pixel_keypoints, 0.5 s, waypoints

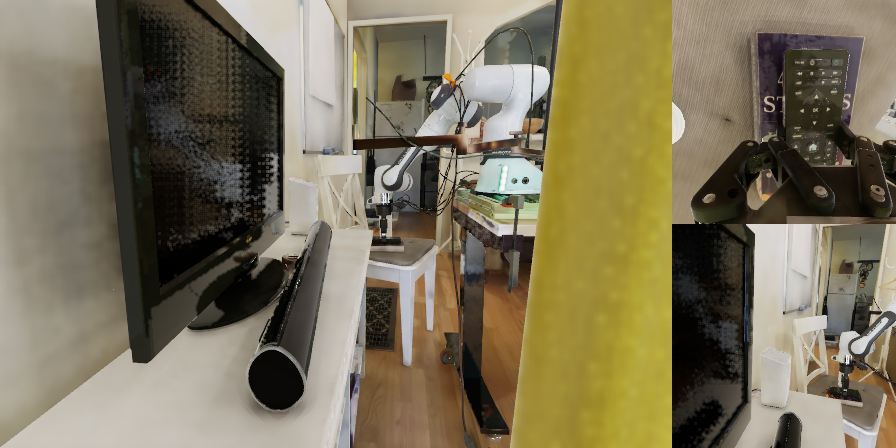R 227 74 1677, 1 100 0, -13 0 -99, 55. Camera 319, 0 -98 -21

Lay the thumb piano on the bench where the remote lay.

R548485499547523505547524492
